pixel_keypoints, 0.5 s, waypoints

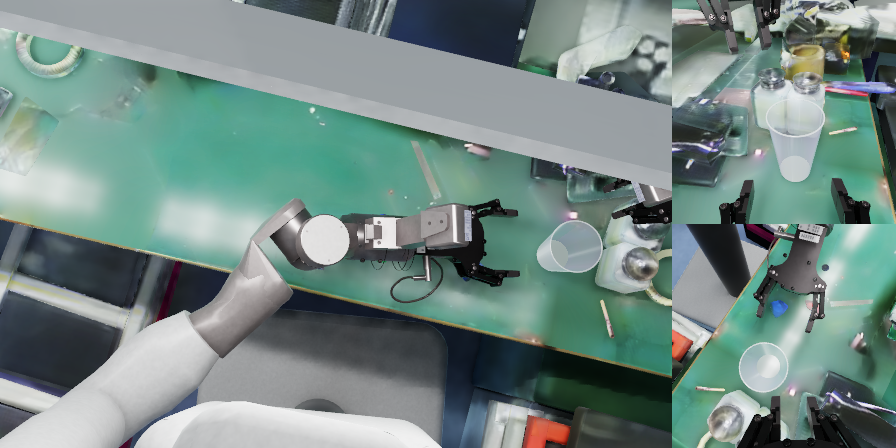R 335 -29 954, -49 28 82, -30 -94 14, 24. L 223 25 1044, 95 5 30, 0 99 -15, 70. Camera 1113, 0 -15 -99

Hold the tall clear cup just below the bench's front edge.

R862414503788497502774439503 L594525505679587504678484504
